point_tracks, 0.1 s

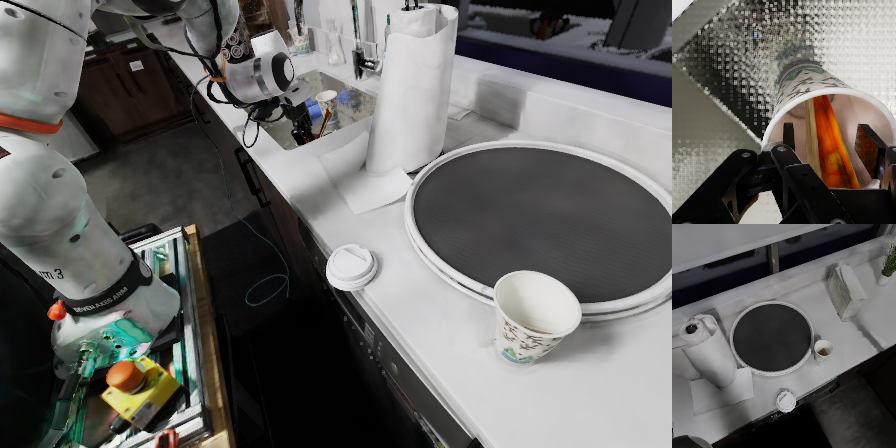R -86 -263 1080, 29 66 70, 13 -75 65, 50. Camera 476, -16 -72 -68
0: (296.1, 111.4, 0.996)
1: (307.8, 150.3, 1.057)
2: (311.8, 137.9, 1.102)

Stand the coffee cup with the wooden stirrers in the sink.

0: (293.8, 113.2, 1.003)
1: (306.2, 151.5, 1.066)
2: (310.0, 138.4, 1.110)
